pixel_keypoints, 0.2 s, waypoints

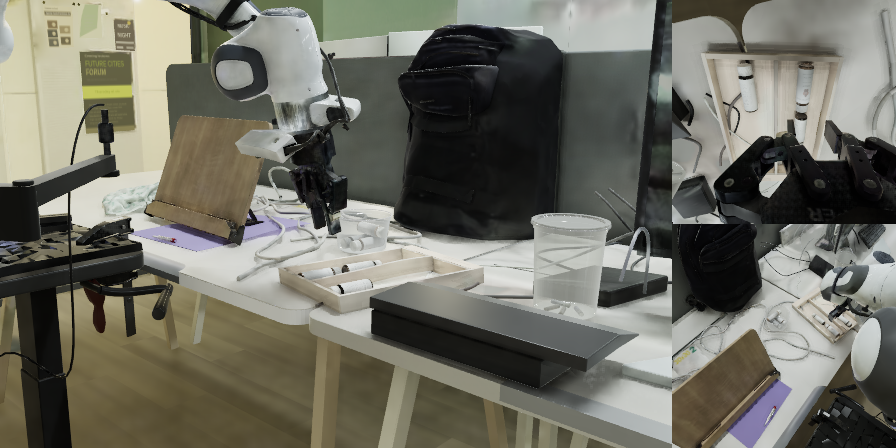R -15 1 1135, 18 92 33, -56 -18 81, 42. Camera 337, 0 -98 -21

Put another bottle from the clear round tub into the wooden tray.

R477364498496476489475467494
